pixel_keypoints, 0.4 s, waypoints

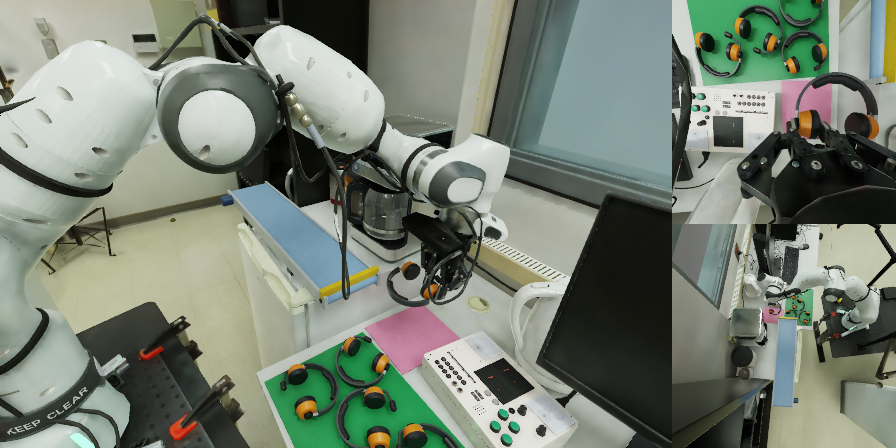R 222 149 744, -15 88 45, -45 -46 76, 35. Camera 697, -1 -87 -50

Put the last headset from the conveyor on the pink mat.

R615526508603598523598591488
